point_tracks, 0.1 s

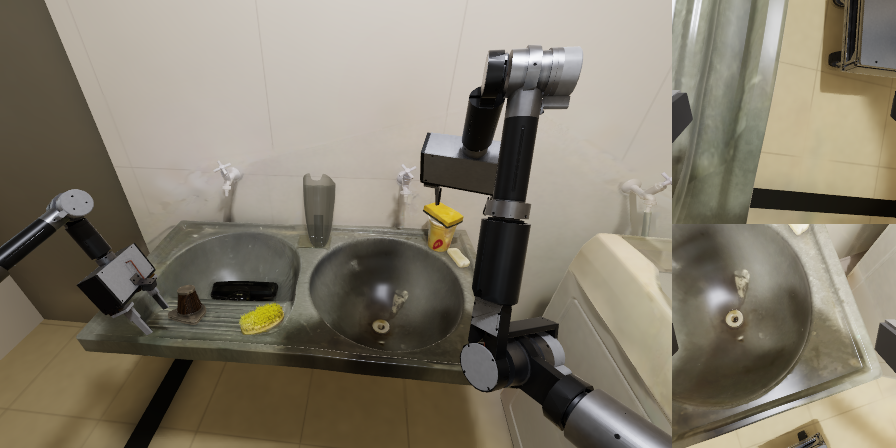R 245 -39 624, 21 47 86, 91 23 -35, 82. L -422 215 747, 42 83 37, 8 37 -93, 82. Base. Camera 704, 0 -83 -56
0: (470.6, 166.0, 0.521)
1: (435.0, 198.9, 0.642)
2: (489.6, 209.9, 0.606)
10: (121.0, 276.4, 0.703)
11: (144.9, 330.8, 0.700)
12: (164.2, 303.1, 0.794)
base: (0.000, 0.000, 0.000)

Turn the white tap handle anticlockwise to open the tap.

0: (470.7, 166.0, 0.521)
1: (435.0, 198.9, 0.642)
2: (489.7, 210.0, 0.606)
10: (121.0, 276.4, 0.703)
11: (144.9, 330.8, 0.700)
12: (164.3, 303.0, 0.794)
base: (0.009, -0.005, 0.008)
